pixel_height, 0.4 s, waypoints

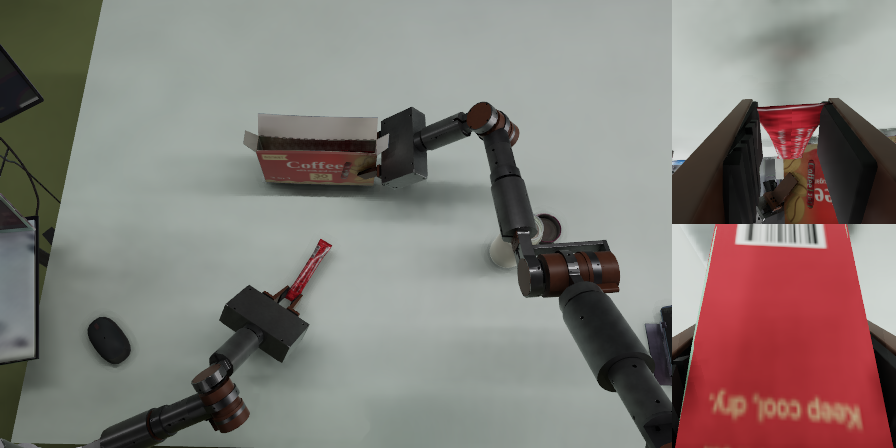R 62 1106 566, -71 71 3, -2 3 -100, 42. L -96 1149 283, 40 66 63, -84 -2 55, 24. Camera 1191, 0 93 36, 100 0 0

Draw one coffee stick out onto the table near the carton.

R366166077499500500529 L290300029501500500497
